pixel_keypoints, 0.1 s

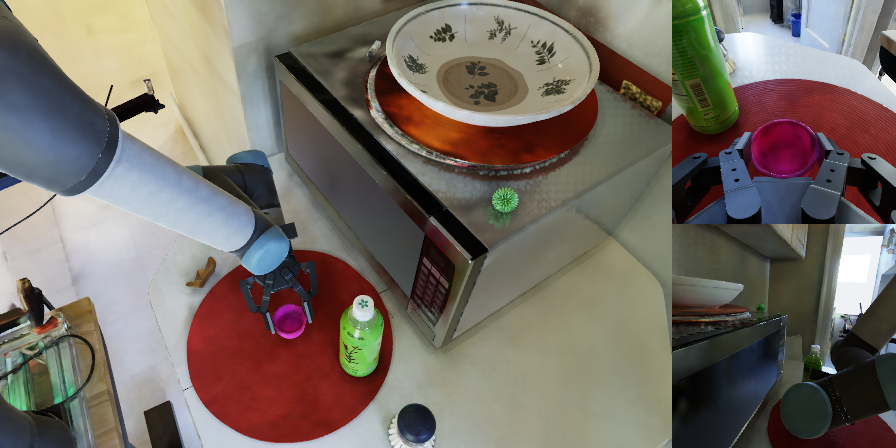R -81 167 873, 27 96 -9, -95 25 -18, 55. Camera 850, 0 -61 -79

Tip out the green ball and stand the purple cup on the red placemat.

R437555523463648516445656523
